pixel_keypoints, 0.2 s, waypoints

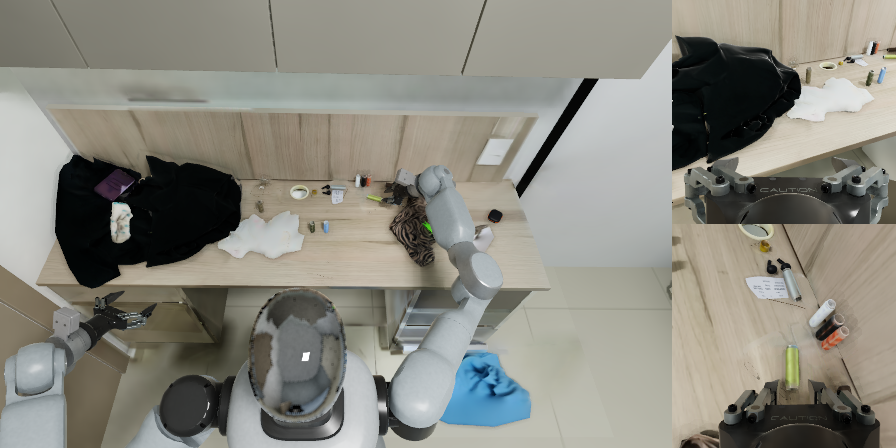R 179 -102 1450, -41 8 91, 33 -92 23, 33. L -524 197 1055, 26 -31 92, 94 30 -17, 101. Camera 1195, 2 -56 -83

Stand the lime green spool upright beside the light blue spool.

R565450502545469501550446503
